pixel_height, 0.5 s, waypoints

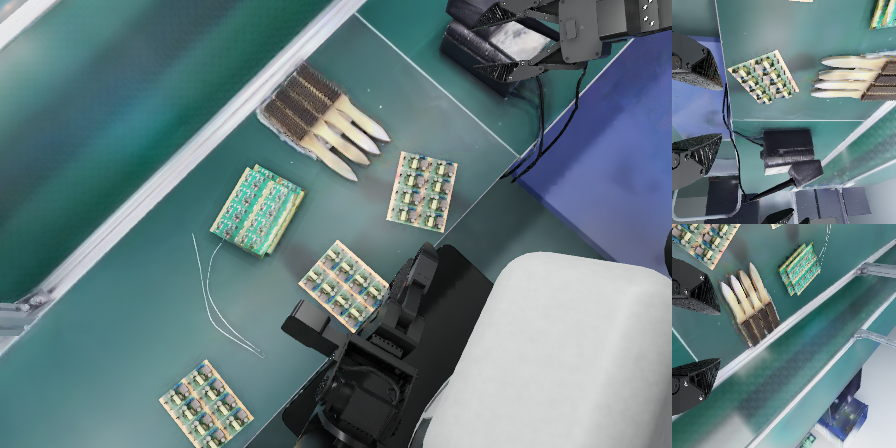R 195 792 376, -81 58 9, -15 -35 93, 45. L 119 885 101, 35 51 79, 37 -85 39, 44. Camera 1030, 0 99 16, 100 0 0

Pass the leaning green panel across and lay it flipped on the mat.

R479048237500500500501 L418258143499500501501
